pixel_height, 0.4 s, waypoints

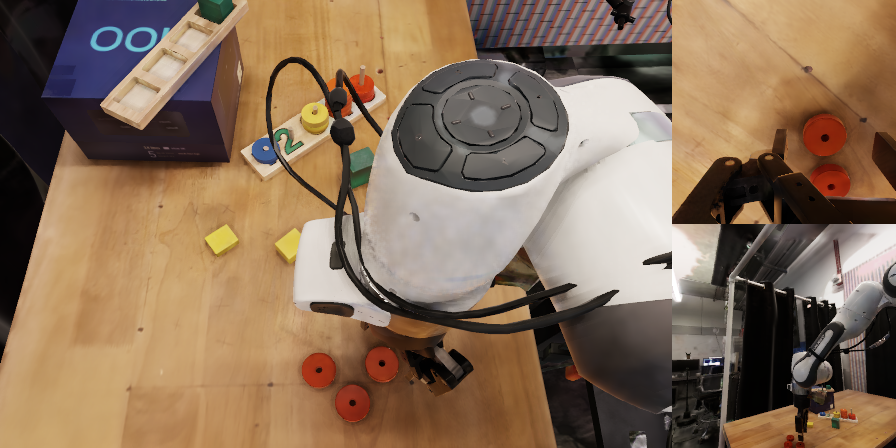R 60 506 118, 1 100 -3, 64 -3 -76, 60. Camera 552, 0 89 45, 100 0 0

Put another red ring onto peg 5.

R387357042504501501500
